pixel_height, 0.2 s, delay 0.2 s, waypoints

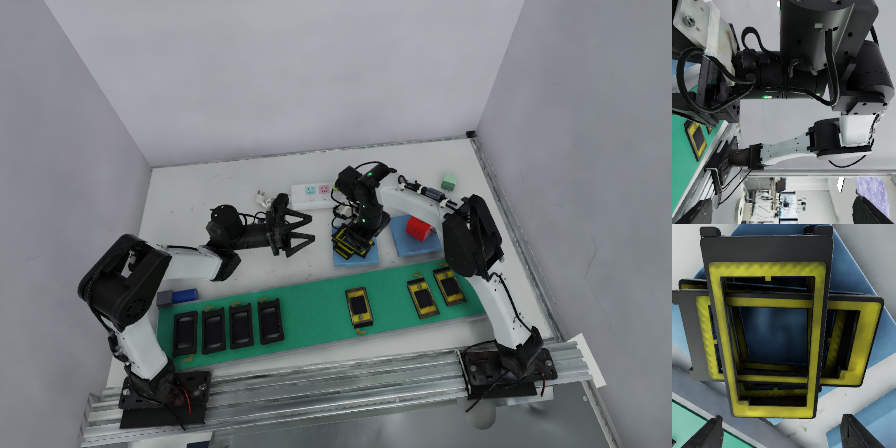R 61 893 528, -3 100 -2, 61 3 79, 68. L -86 751 473, 99 0 12, 0 -100 2, 82. Camera 967, -2 84 55, 100 3 0

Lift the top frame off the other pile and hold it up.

R365240077501501496499 L308230216501500500501
